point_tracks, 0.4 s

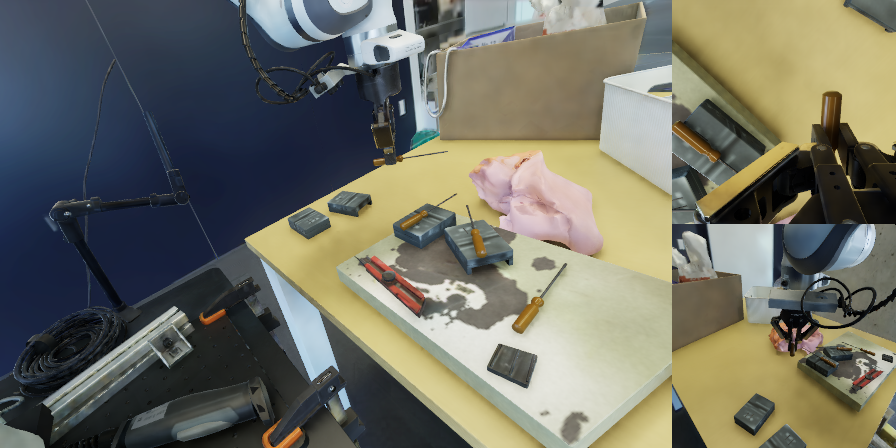R 105 -131 634, 23 84 49, 19 -53 83, 13. Camera 377, -22 -84 -49
0: (379.8, 92.7, 0.576)
1: (389.4, 160.0, 0.621)
2: (390.3, 153.9, 0.648)

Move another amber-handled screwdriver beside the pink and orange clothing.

0: (385.6, 133.8, 0.617)
1: (394.1, 192.7, 0.667)
2: (394.6, 188.4, 0.683)
